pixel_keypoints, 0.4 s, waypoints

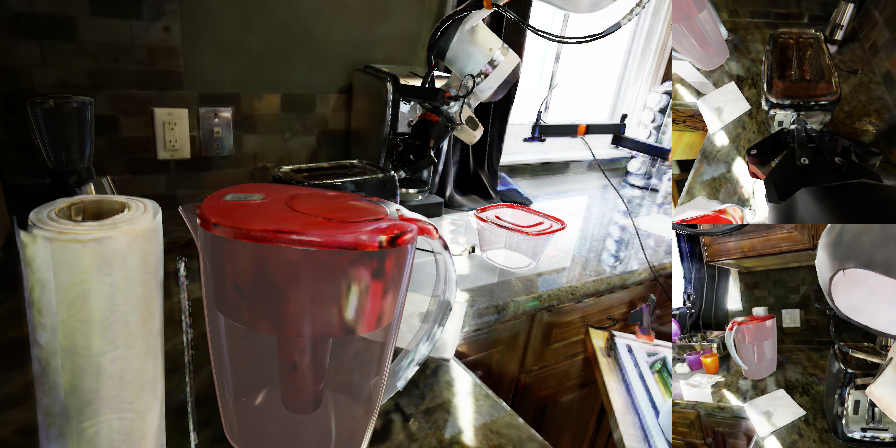R 113 -90 909, -63 77 -10, -50 -32 80, 0. Camera 392, 5 -93 -36

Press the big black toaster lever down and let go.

R591413527557478532554475526
